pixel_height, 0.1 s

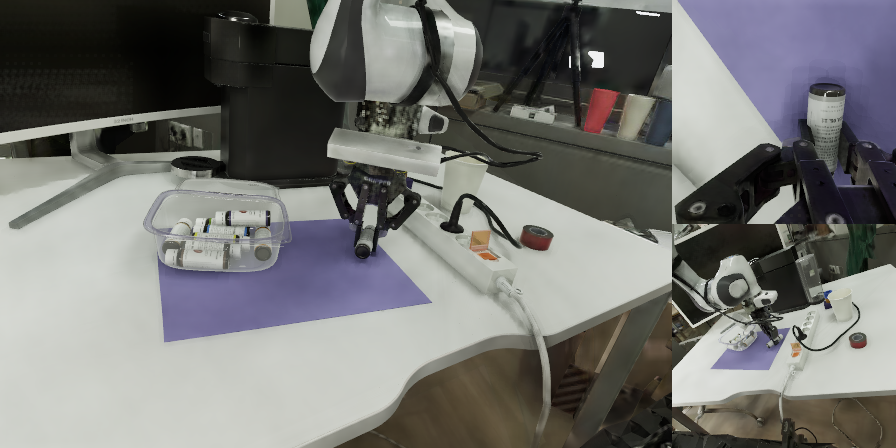R 84 296 590, 0 100 0, -97 0 23, 23. Camera 316, 5 42 91, 99 -12 0

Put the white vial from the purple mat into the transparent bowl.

R369201085500500499477
